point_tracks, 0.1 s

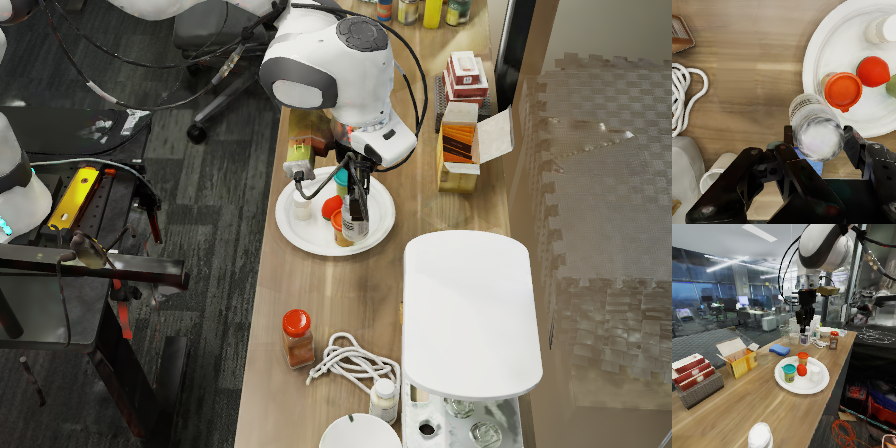R 35 -32 1301, 0 62 78, 4 -78 62, 43. Camera 1147, 0 -63 -77
0: (359.3, 152.8, 1.207)
1: (356.9, 219.0, 1.282)
2: (357.7, 189.4, 1.321)

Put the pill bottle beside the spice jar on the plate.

0: (321.9, 137.7, 1.209)
1: (322.4, 195.7, 1.295)
2: (323.2, 185.2, 1.310)
